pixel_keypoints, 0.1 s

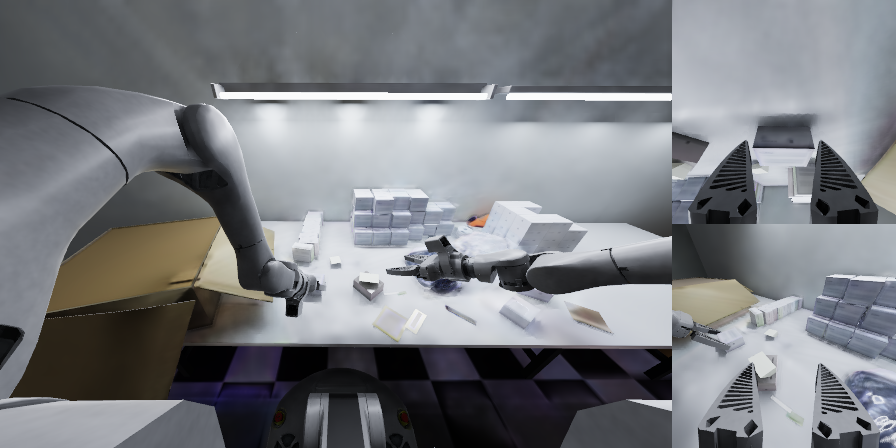R 238 154 735, -54 15 83, 77 -32 56, 107. L -107 256 784, 8 35 93, -99 -6 11, 118. Base. Camera 654, 0 -86 -50

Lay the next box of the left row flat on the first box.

R591562500551573495572549504 L467592494456591495491597493 B500500500
